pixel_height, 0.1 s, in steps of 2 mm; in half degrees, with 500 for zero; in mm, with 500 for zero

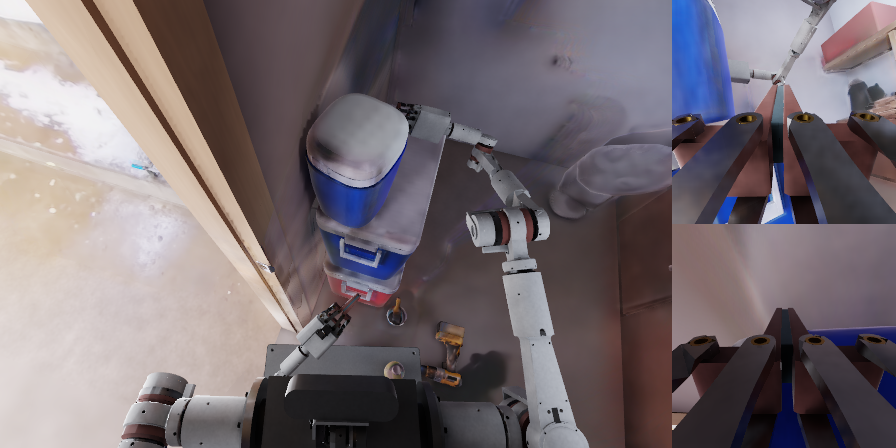R 97 685 697, -97 -17 19, -20 97 -13, 0. L 36 924 249, 69 -43 59, 71 23 -67, 0. Camera 1716, -2 89 46, 100 2 0

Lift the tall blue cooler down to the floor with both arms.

R376109518500498502500 L355298397500500500500
